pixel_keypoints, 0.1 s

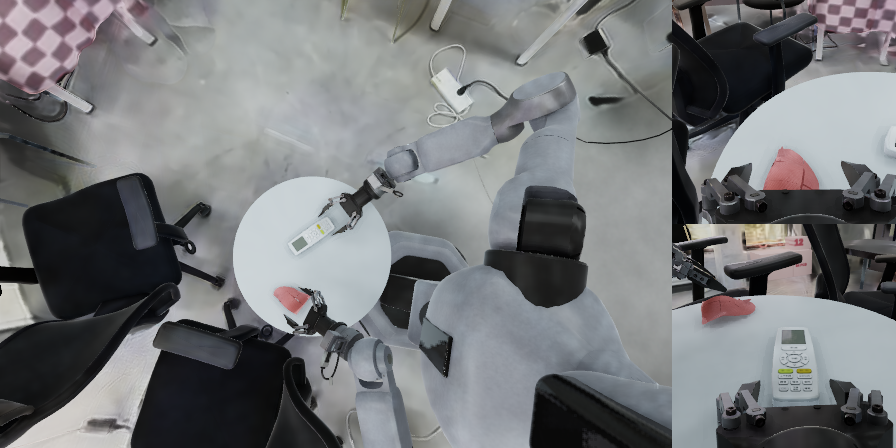R -29 3 994, -74 58 34, -59 -80 6, 71. L -128 227 930, -71 -32 63, 46 -88 7, 89. Camera 1010, 0 -8 -100

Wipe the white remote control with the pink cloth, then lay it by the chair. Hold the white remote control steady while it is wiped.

R529456479509513480488470481 L492655468472594470454650470
